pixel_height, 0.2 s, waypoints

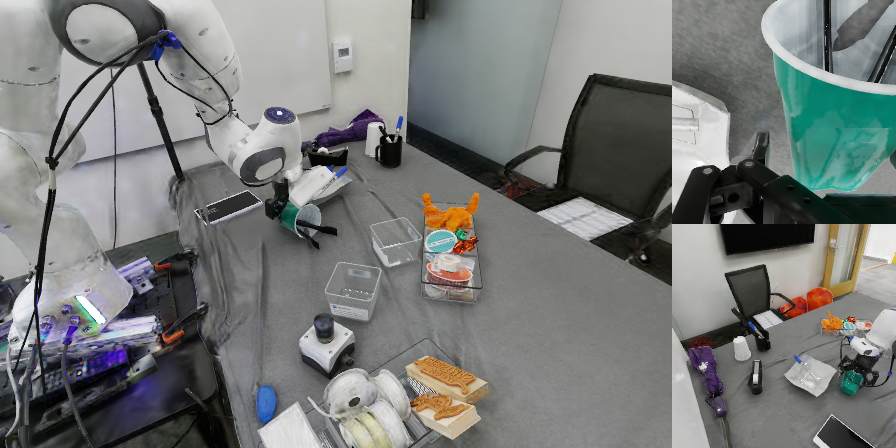R -176 564 888, -10 94 34, -64 20 -74, 84. Camera 611, -4 57 82, 100 7 0

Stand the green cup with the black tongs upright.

R290213042498500499500
